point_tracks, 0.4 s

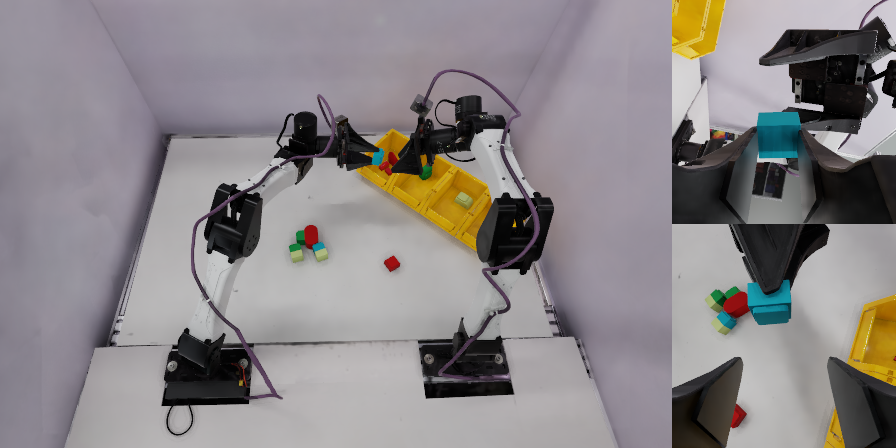R 159 -162 928, -89 2 45, 34 -62 70, 68. L 94 -177 939, 100 -2 8, 4 -72 -69, 31. Camera 947, 0 -51 -86
0: (448.3, 154.4, 0.874)
1: (395.2, 168.5, 0.898)
2: (402.9, 151.0, 0.959)
10: (325.8, 154.5, 0.929)
11: (374.1, 145.7, 0.921)
12: (371.8, 162.9, 0.957)

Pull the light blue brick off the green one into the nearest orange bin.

0: (448.7, 152.5, 0.869)
1: (395.2, 166.1, 0.887)
2: (401.7, 148.0, 0.949)
10: (325.9, 156.1, 0.938)
11: (373.2, 153.1, 0.939)
12: (372.3, 159.7, 0.953)
